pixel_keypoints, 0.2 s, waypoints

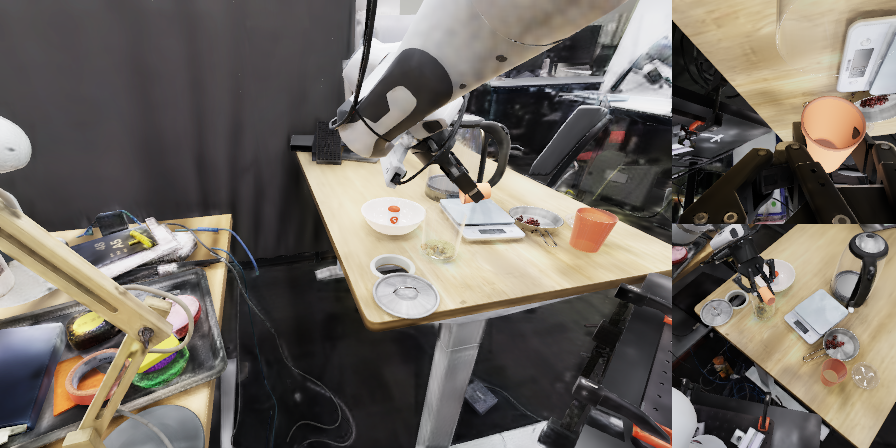R 276 -65 651, 70 62 34, 4 -52 85, 38. Camera 411, -1 -88 -48

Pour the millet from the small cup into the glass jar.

R654381433664472480660465432
